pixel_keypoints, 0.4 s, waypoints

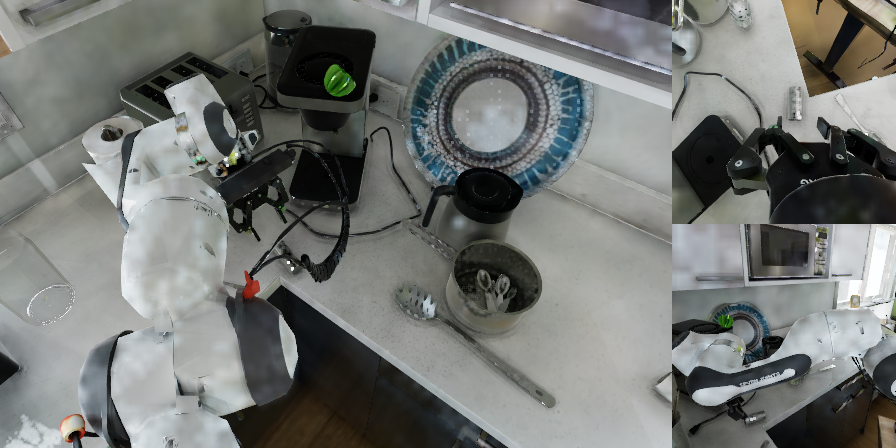R -142 9 934, 35 74 57, -79 56 -24, 64. Camera 823, 0 -63 -78

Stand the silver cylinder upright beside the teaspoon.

R424481552463526544435556548
